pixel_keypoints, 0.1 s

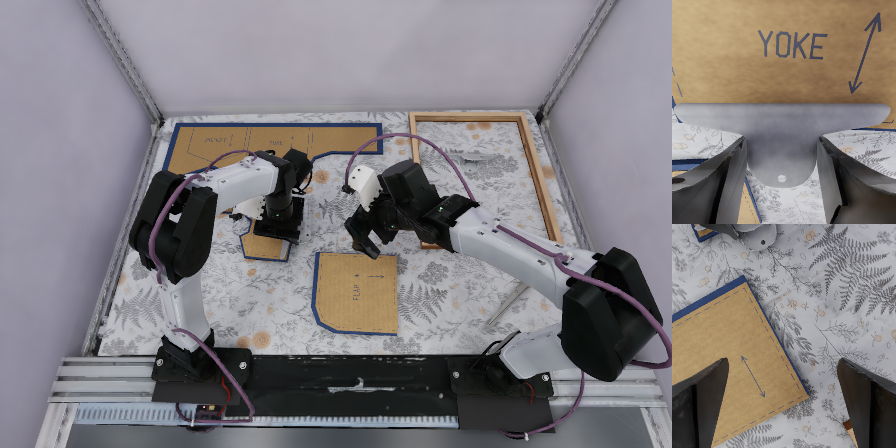R 63 9 821, -61 2 79, 51 -75 42, 87. L -101 17 944, -10 47 88, 9 -88 47, 51. Camera 855, -2 -49 -87

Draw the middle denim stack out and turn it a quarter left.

R572503493515534490540474493 L459477502458505491457523511
